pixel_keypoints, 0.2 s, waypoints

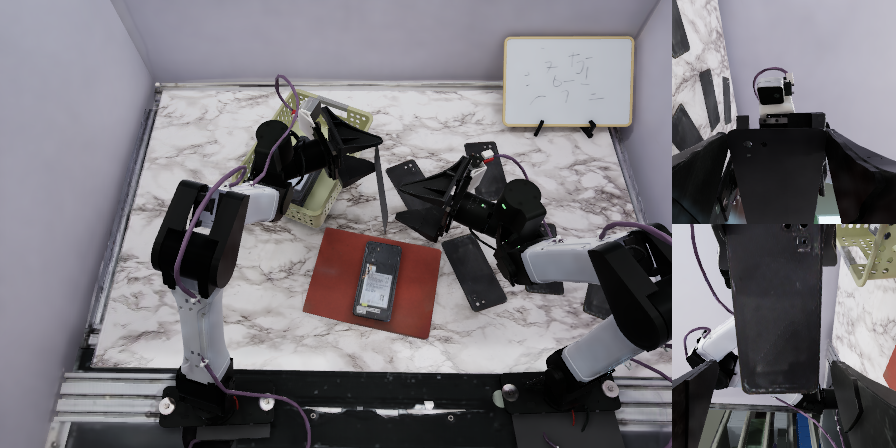R 123 -41 867, -88 -41 25, 2 48 88, 92. L 64 -133 919, 93 -34 16, -2 -47 -88, 75. Camera 940, -2 -49 -87

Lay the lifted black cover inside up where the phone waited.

R634508501573437499567490504 L475425501535372508533411495
